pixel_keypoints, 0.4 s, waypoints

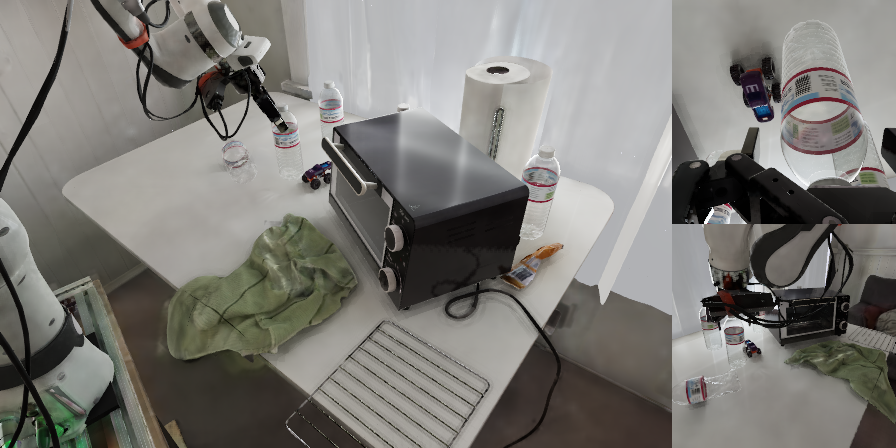R -134 -241 1053, 45 61 65, -34 -55 76, 87. Camera 608, -7 -78 -62

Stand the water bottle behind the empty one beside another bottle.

R420296511453370512443343510
